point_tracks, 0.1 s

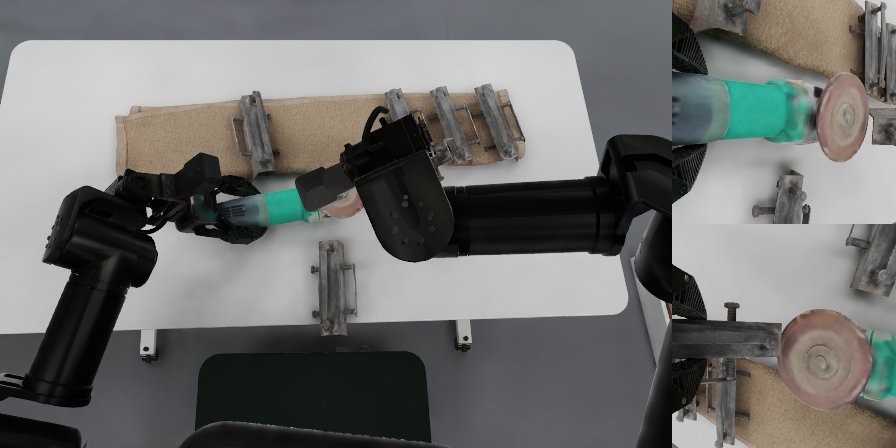R 113 -85 781, 22 -1 97, -38 -92 8, 34. L -136 -20 880, 67 8 74, 22 93 -29, 59. Camera 858, 4 -31 -95
0: (397.8, 163.6, 0.664)
1: (411.5, 187.5, 0.778)
2: (398.6, 157.0, 0.783)
10: (205.3, 206.3, 0.792)
11: (266.0, 233.2, 0.868)
12: (258.7, 193.4, 0.892)

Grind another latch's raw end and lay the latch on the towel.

0: (409.1, 146.5, 0.657)
1: (413.5, 166.9, 0.774)
2: (410.1, 155.2, 0.775)
10: (205.2, 206.3, 0.792)
11: (264.0, 222.6, 0.874)
12: (260.5, 203.7, 0.885)
